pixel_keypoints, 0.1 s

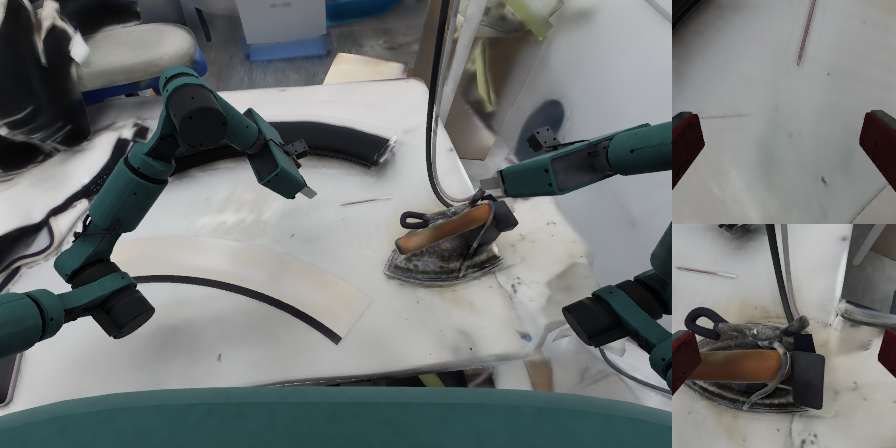R 281 -77 506, -20 -1 98, 93 -32 19, 86. L -67 -90 636, 44 28 85, 43 77 -47, 70. Base. Head 0 58. Camera 607, -2 -53 -85

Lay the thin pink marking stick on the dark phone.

R749407500648442500703413500 L461391559497459550485416543 B500500500
